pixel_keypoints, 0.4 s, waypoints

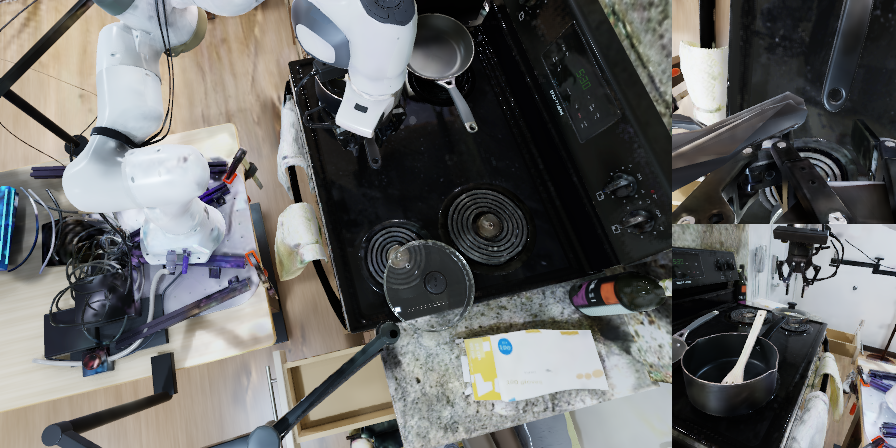R 63 -160 780, 0 32 95, 94 -33 11, 47. Camera 961, 0 -29 -96

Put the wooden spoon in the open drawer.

R556269580530322574557306574
